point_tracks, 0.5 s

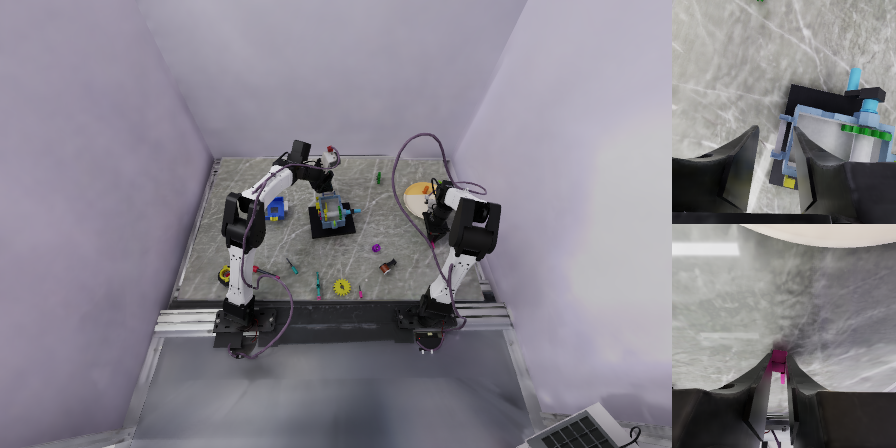R 382 63 1054, -2 53 85, 100 -2 3, 15. L -25 -154 1028, 75 5 66, 37 79 -48, 36. Camera 937, 2 -53 -85
0: (441.7, 224.1, 0.952)
1: (426.7, 239.9, 1.053)
2: (435.2, 239.7, 1.054)
10: (304.1, 179.9, 0.949)
11: (332.1, 189.9, 1.014)
12: (327.0, 179.7, 1.041)

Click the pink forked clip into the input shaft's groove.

0: (439.6, 217.1, 0.891)
1: (427.9, 231.2, 1.000)
2: (433.1, 230.5, 0.999)
10: (288.8, 173.1, 0.920)
11: (318.1, 187.8, 0.980)
12: (315.3, 176.7, 1.008)
